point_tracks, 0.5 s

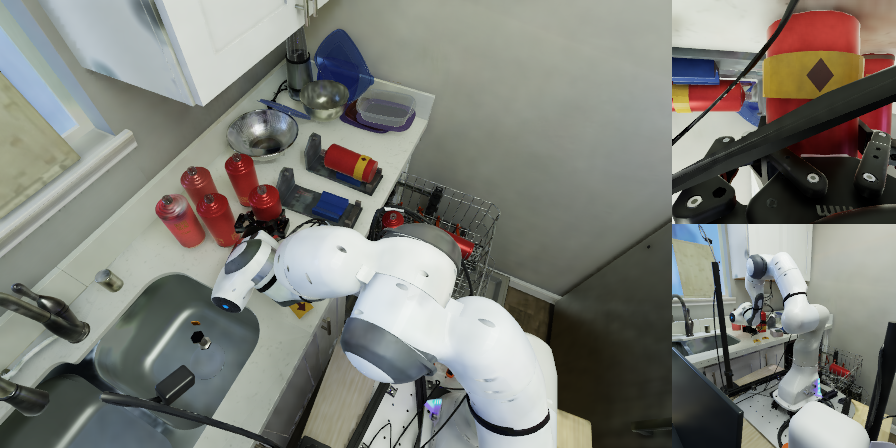R -198 -42 989, 13 -65 75, -99 -11 7, 82. Camera 878, 0 -56 -83
0: (257.2, 237.1, 0.898)
1: (286.3, 211.7, 0.985)
2: (253.0, 207.9, 0.992)

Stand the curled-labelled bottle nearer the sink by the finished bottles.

0: (257.9, 237.6, 0.899)
1: (283.0, 210.5, 0.983)
2: (256.7, 207.9, 0.990)
